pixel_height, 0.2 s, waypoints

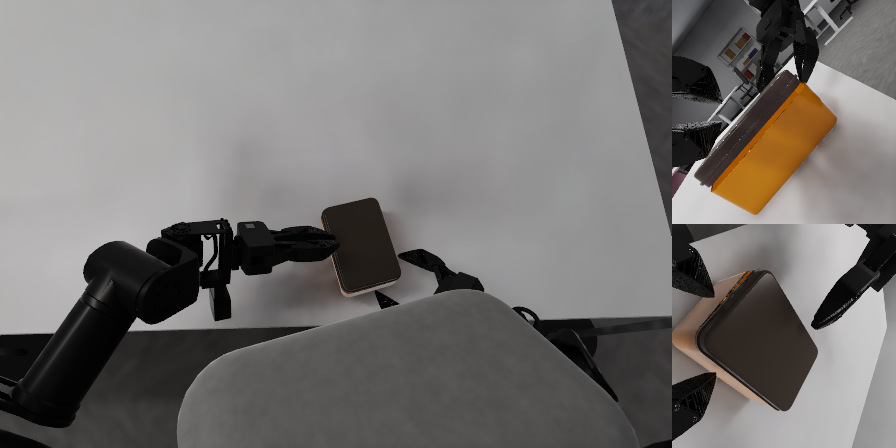R 97 835 160, -69 53 48, 55 -3 83, 76. L -8 768 205, 90 39 18, -40 60 69, 17. Camera 885, 0 96 29, 100 0 0

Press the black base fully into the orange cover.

R388274050500500500499 L347238122530512520499
